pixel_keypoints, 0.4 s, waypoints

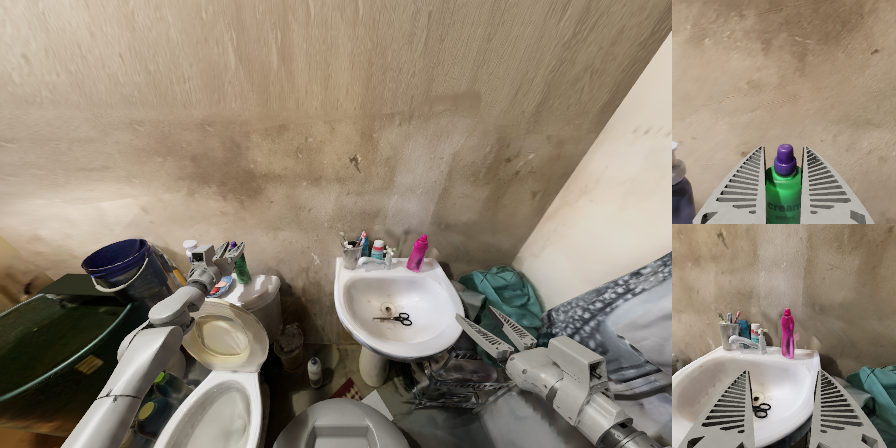R 381 247 509, -19 -30 94, 98 -11 16, 93. L -407 84 756, -4 -42 91, 100 -2 4, 52. Base. Camera 619, 0 -84 -54

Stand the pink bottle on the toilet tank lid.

R690700500620642499658630501 L384559497411532498390532497 B500500500
